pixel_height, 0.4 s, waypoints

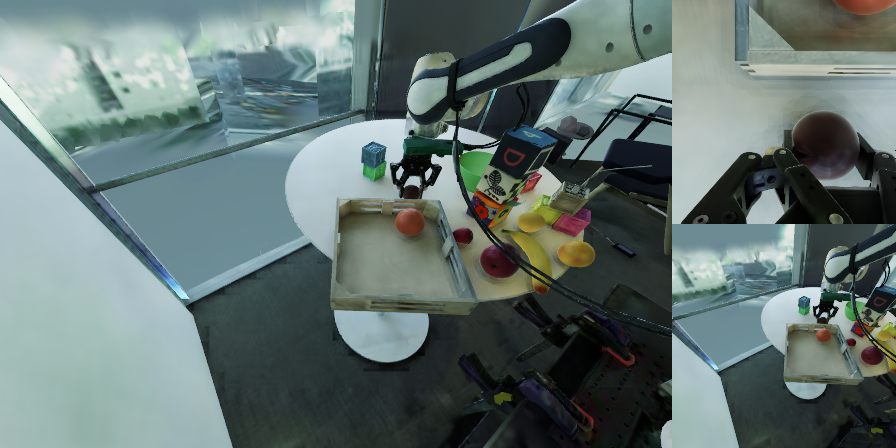R 222 472 584, -1 97 -25, -100 0 3, 51. Camera 493, 0 72 70, 100 0 0

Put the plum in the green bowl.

R420176088500500500476
